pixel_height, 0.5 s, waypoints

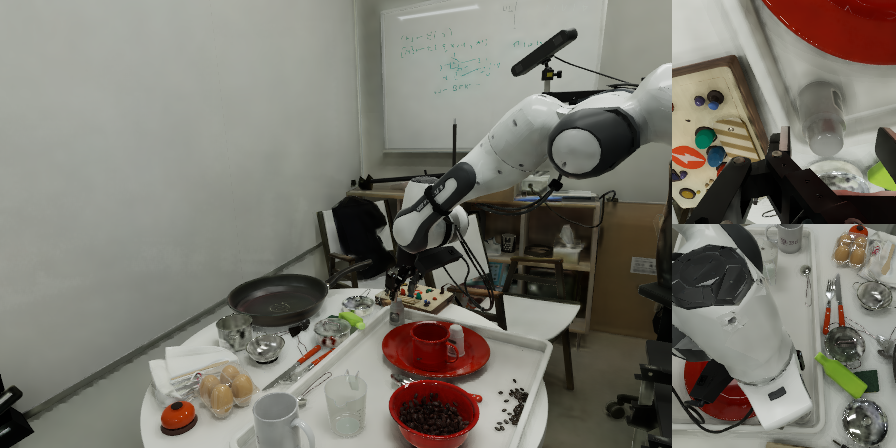R 154 510 1123, -15 96 21, -80 0 -60, 64. Camera 607, -1 26 97, 100 5 0

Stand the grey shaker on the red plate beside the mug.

R402293101500500500499
